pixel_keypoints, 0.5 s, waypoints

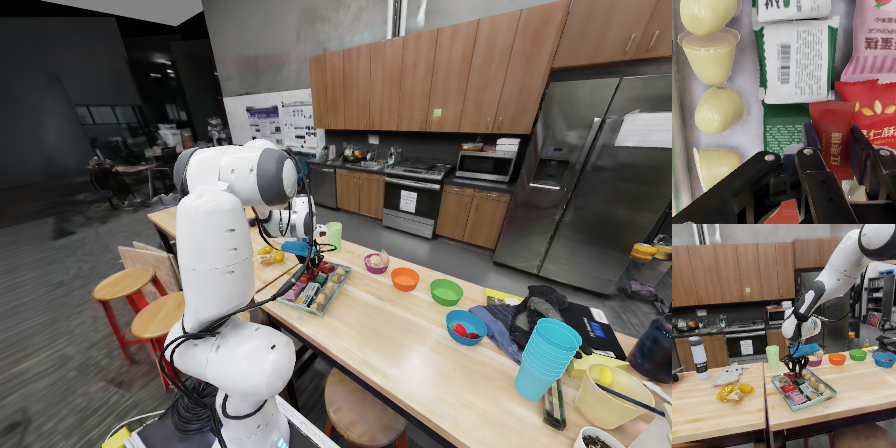R -109 202 999, 5 90 42, -90 -14 41, 24. Camera 701, -5 -90 -44

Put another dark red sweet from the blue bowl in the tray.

R472545529481581526469577532
